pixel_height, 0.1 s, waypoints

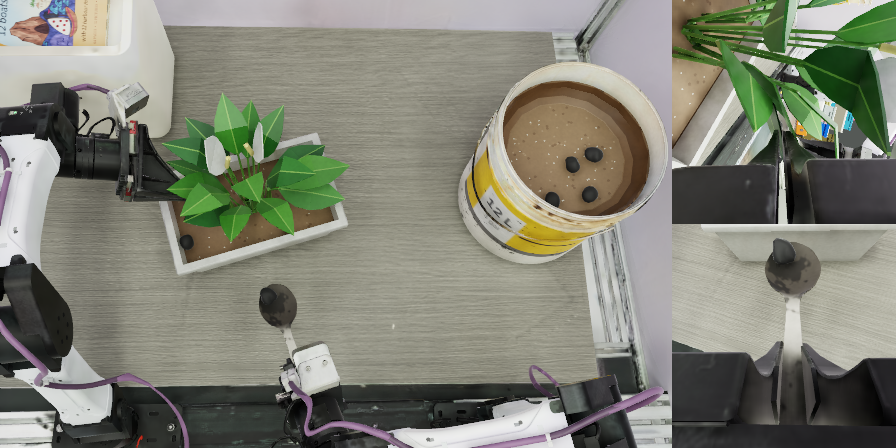R -18 868 81, -33 39 86, 94 5 34, 15. L -186 826 322, 93 37 9, 37 -93 -4, 0. Camera 1054, 4 95 31, 100 -4 0

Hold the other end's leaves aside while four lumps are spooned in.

R281358199515505506485 L183190228500500500500
